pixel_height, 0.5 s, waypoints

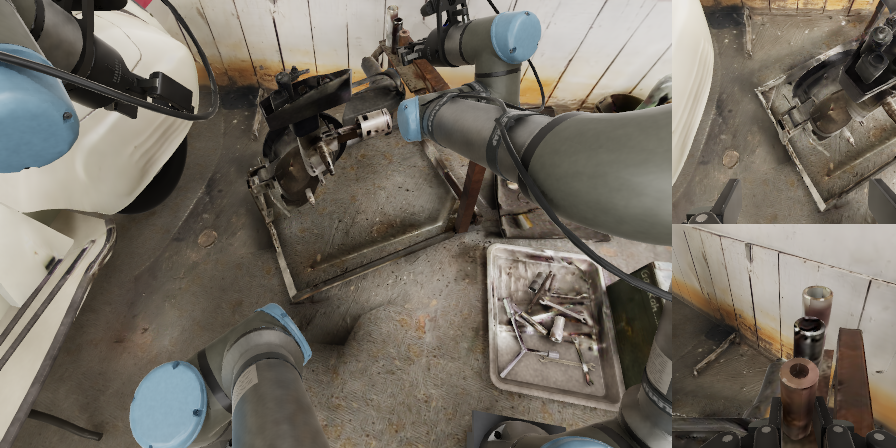R 131 505 752, -45 50 74, 85 -1 52, 24. L -279 342 393, 9 89 45, 99 -2 -14, 88. Camera 944, -6 87 49, 100 7 0

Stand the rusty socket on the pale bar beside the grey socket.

R406051436500500500476
